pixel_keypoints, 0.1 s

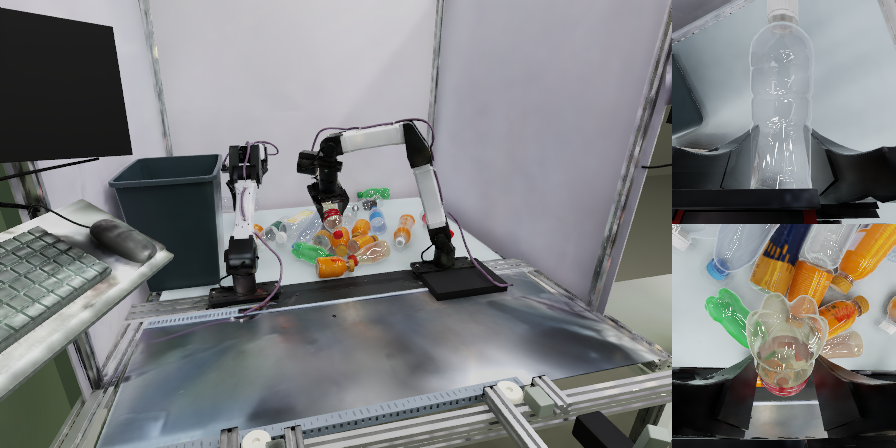R -17 -29 1282, -4 66 75, 94 -23 25, 60. L -385 -73 1535, -69 63 37, 20 -32 93, 54. Camera 608, -2 -93 -37

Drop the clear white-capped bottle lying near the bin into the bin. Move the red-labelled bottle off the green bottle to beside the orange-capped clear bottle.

R497440492490481497500478489 L423436493405464483402468507
